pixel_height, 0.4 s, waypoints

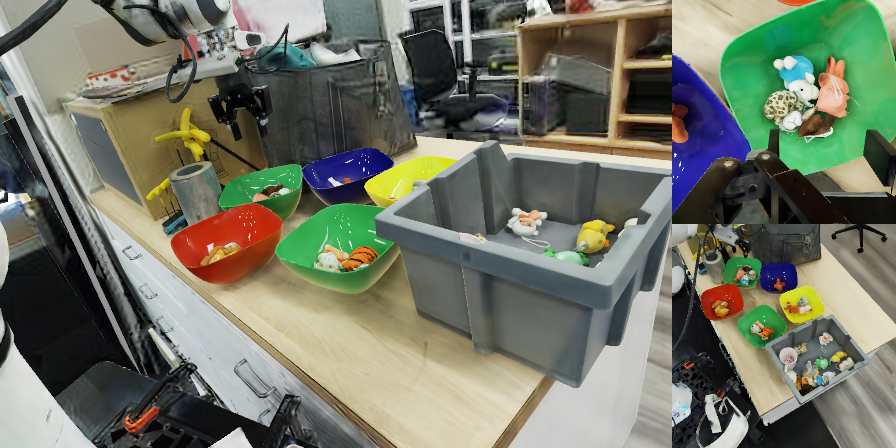R -243 222 915, 0 100 0, -95 0 31, 64. Camera 425, -10 46 88, 98 21 0

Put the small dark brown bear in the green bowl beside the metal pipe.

done
